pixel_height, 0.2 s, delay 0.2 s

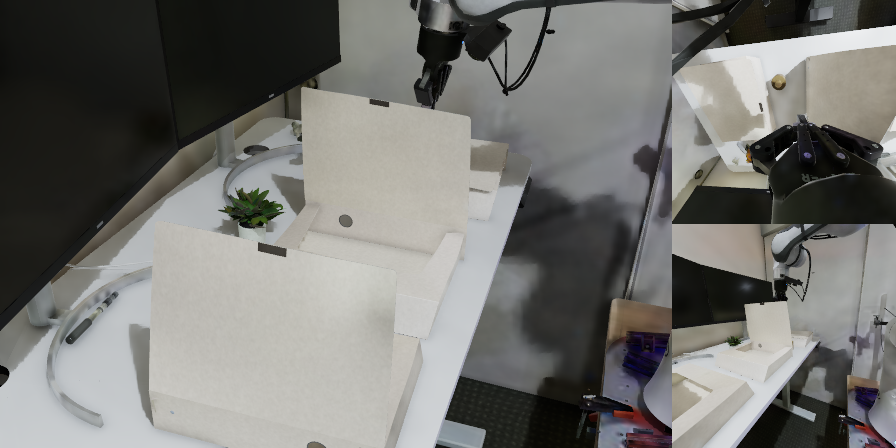R 169 485 1247, -9 99 9, -45 4 -89, 0. Camera 745, 0 50 87, 100 -1 0

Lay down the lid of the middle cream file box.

R415114283495489497500
